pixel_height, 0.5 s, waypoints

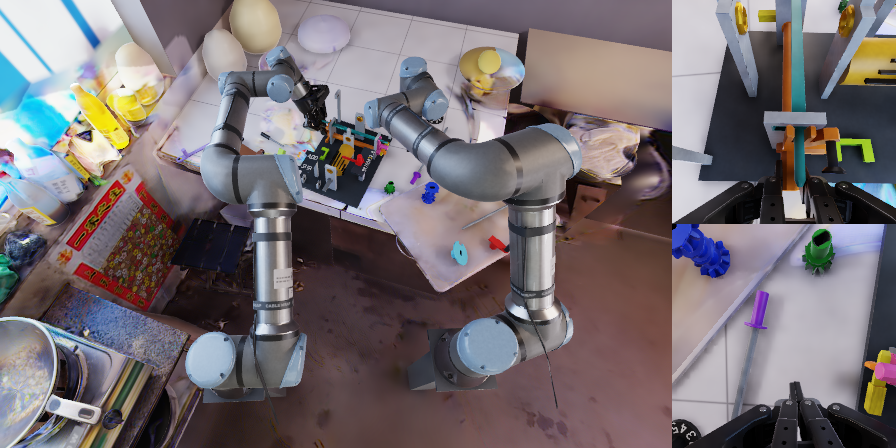R 235 1006 828, 10 99 -12, -94 13 30, 1. L -64 1020 928, 44 88 -19, -42 1 -91, 18. Camera 1068, -2 89 47, 100 2 0

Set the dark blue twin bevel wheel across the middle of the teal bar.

R420162064424482510501 L325130048500500500482
